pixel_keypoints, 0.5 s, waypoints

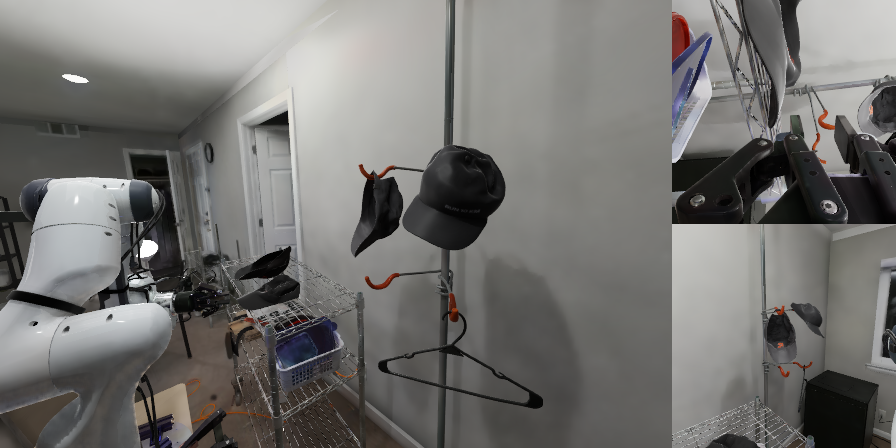R -416 280 902, 97 -5 22, 1 -96 -27, 31. Camera 444, -4 -99 -15

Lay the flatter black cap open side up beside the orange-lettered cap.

R357628501394628514391606519
